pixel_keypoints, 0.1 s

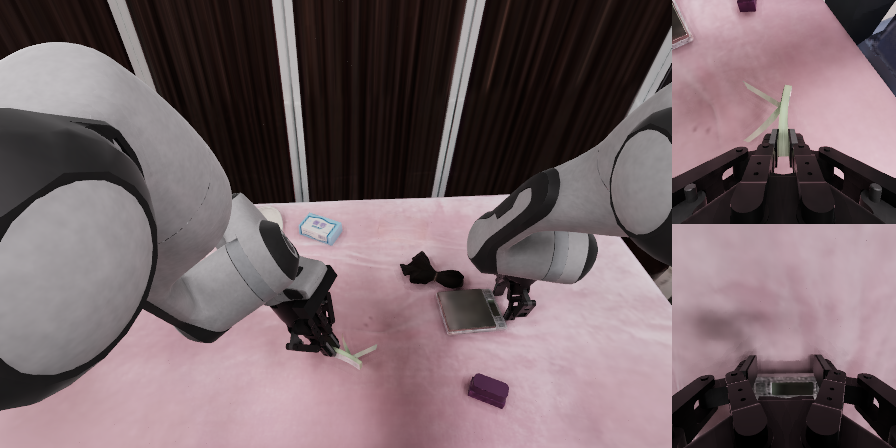R 365 170 866, 1 73 68, 7 68 -73, 55. L -13 221 732, 48 76 44, -43 64 -64, 10. Camera 744, -3 -73 -68

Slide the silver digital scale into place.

R664564482644597484655641483 L405637452443709464449694456
